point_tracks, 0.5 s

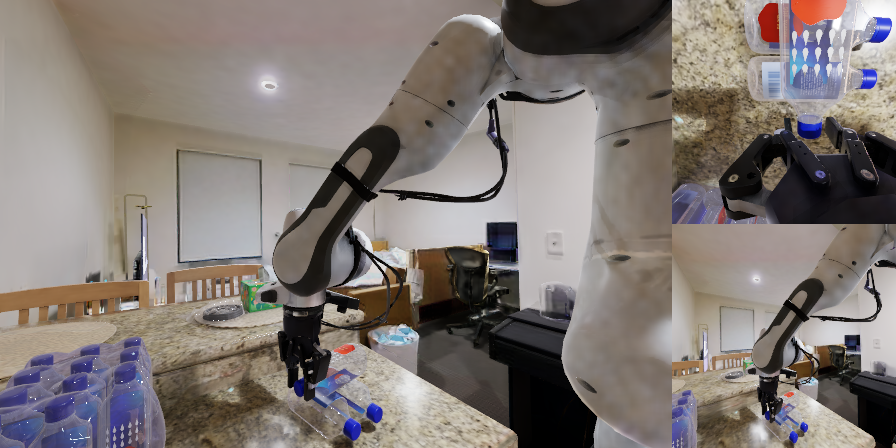R -69 318 527, -3 100 3, 70 5 -71, 48. Camera 400, -2 -100 2
0: (302.6, 326.3, 0.523)
1: (290.7, 379.1, 0.551)
2: (311.9, 395.8, 0.502)

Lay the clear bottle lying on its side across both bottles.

0: (298.5, 300.9, 0.516)
1: (282.6, 352.7, 0.556)
2: (313.6, 374.0, 0.484)
